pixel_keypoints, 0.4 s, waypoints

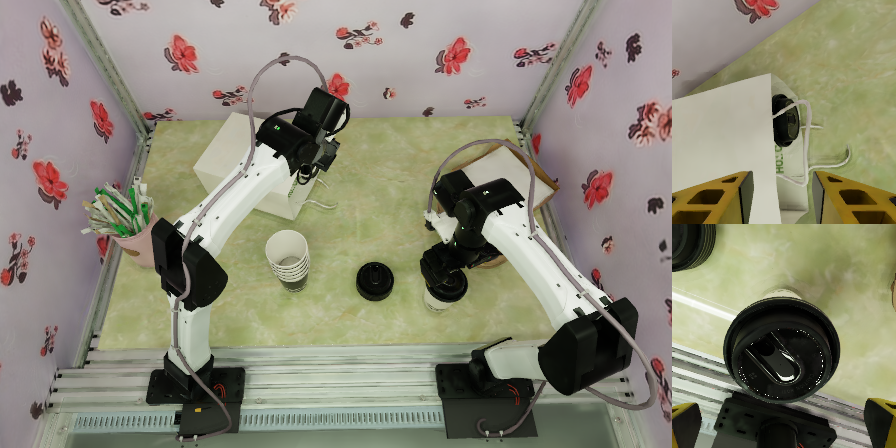R 240 94 863, 2 52 85, 90 -37 21, 85. L -41 -172 907, 6 -23 97, 85 52 7, 32. Camera 965, 0 -51 -86

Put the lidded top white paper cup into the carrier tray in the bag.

R629525508594580510634552508 L475385500492391500470370500
